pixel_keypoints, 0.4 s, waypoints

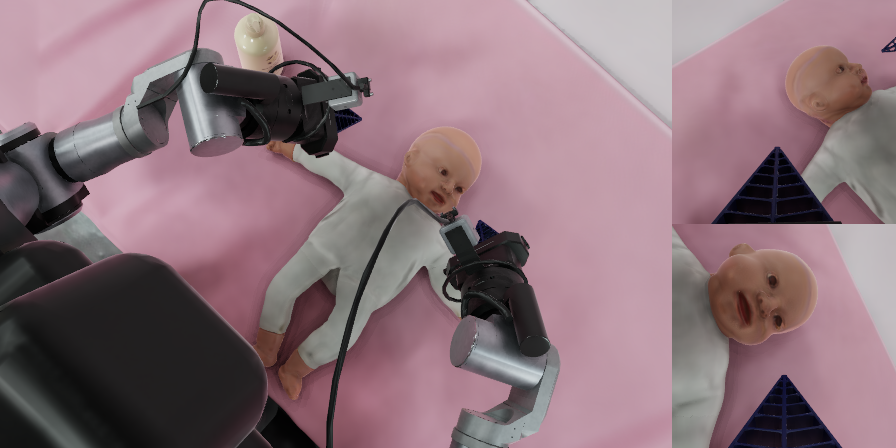R 227 2 1062, 1 -61 80, 81 -46 -36, 0. L 31 -160 1036, 72 -4 70, 14 99 -9, 0. Camera 1136, 0 -18 -98

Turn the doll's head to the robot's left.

R657561528634498529643486529 L494345515550369515550350515
